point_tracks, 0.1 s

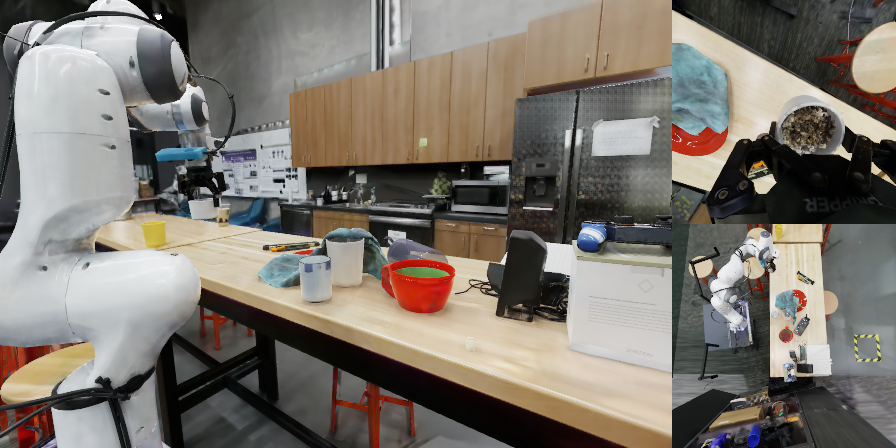R -398 -51 985, 6 98 19, -97 1 23, 82. Camera 288, -4 -99 -16
0: (199.2, 166.9, 0.962)
1: (219.5, 206.8, 0.973)
2: (189.8, 207.5, 0.996)

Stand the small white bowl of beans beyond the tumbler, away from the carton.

0: (198.0, 192.4, 1.013)
1: (210.2, 230.4, 1.024)
2: (193.4, 230.2, 1.039)
